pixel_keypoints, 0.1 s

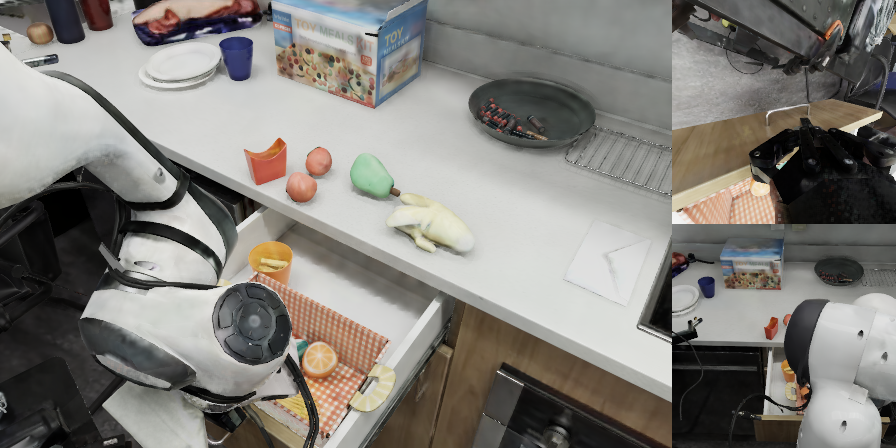R -189 236 742, -35 45 82, -73 -68 6, 3. Camera 811, 0 -75 -66

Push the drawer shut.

R384717517375754516365740515
